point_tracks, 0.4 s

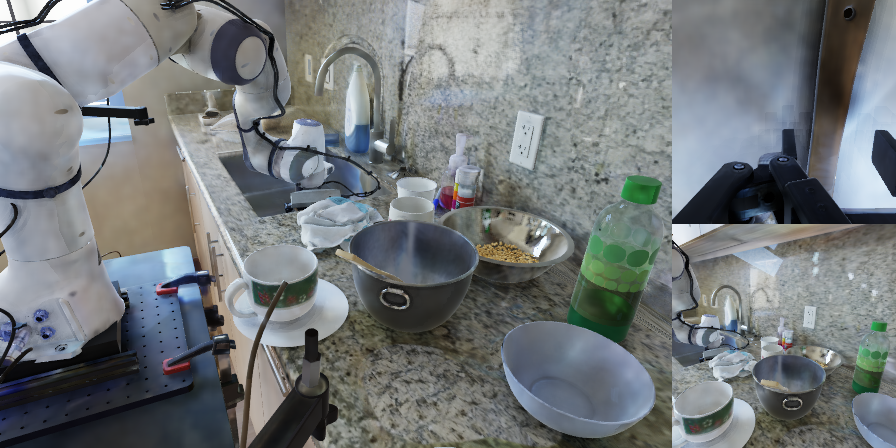R -83 15 1325, -4 80 60, -98 8 -17, 50. Camera 631, 0 -89 -45
0: (308.3, 195.4, 1.254)
1: (319.8, 227.9, 1.331)
2: (296.8, 229.9, 1.319)

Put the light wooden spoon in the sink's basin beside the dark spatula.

0: (308.3, 194.2, 1.251)
1: (319.6, 226.9, 1.329)
2: (296.8, 228.8, 1.317)
